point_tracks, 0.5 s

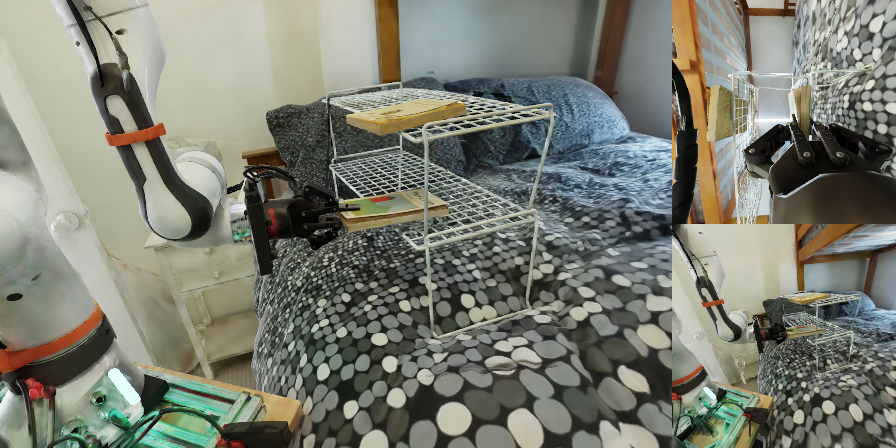R 32 -20 680, 100 -8 -3, 8 90 43, 19. Camera 475, -13 -89 -43
0: (288.7, 218.3, 0.684)
1: (352.7, 203.5, 0.672)
2: (354.0, 223.0, 0.689)

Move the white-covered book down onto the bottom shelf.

0: (318.6, 232.1, 0.687)
1: (382.6, 220.7, 0.679)
2: (383.2, 230.4, 0.688)
